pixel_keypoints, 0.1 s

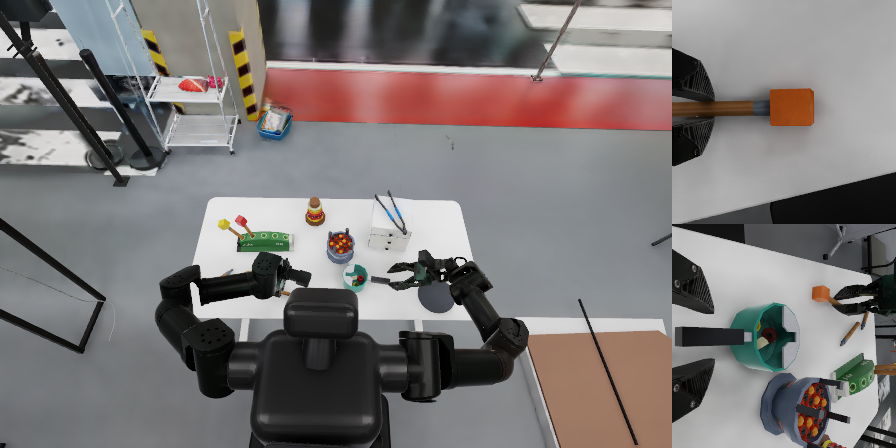R 205 210 1369, -82 20 53, 16 -82 55, 44. L -222 268 1403, -6 55 84, -27 80 -54, 13. Camera 1339, 2 -55 -83

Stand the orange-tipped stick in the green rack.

R581575500552594498553567502 L442581496443603498445596493
